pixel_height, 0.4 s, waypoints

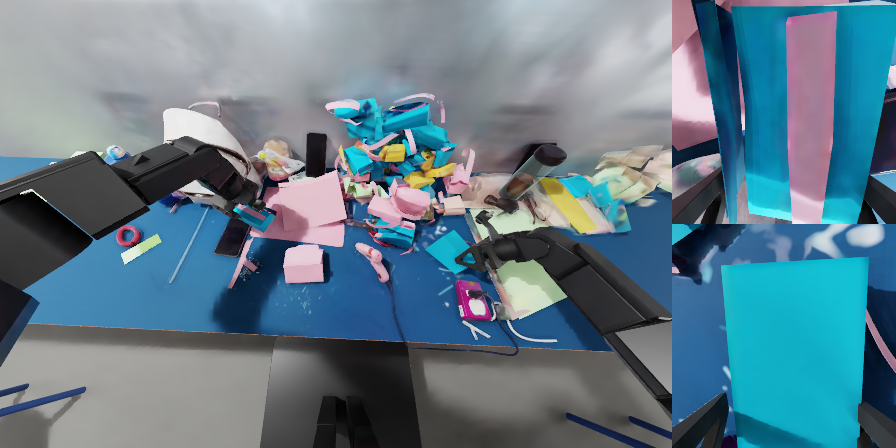R 373 563 221, -44 88 16, 83 32 46, 70. L -270 525 364, 2 99 13, -48 13 -87, 68. Base. Camera 602, 0 87 50, 100 0 0

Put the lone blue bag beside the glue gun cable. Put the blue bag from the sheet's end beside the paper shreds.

R469255050498501500497 L246207077500500500498 B500500500
